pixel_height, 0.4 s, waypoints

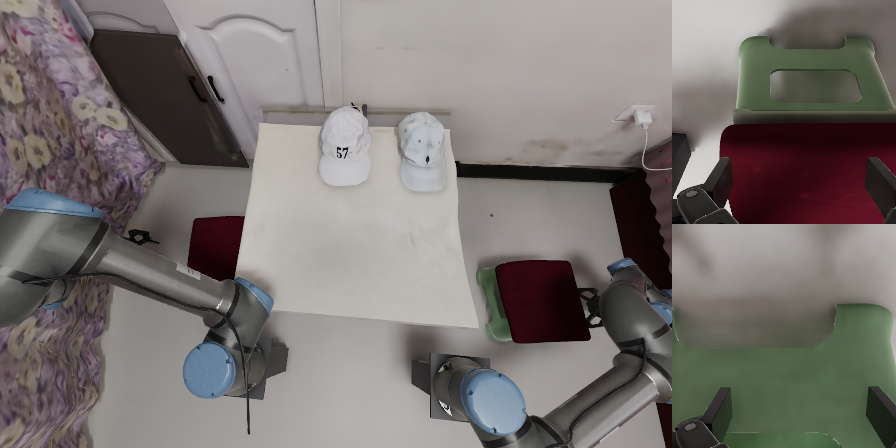R 880 1381 134, -67 74 -2, 2 0 -100, 88. L -696 1106 298, 43 90 0, -1 0 100, 88. Camera 1485, -4 94 35, 100 4 0

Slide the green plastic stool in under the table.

R561310101500501506500 L170263282500500500500
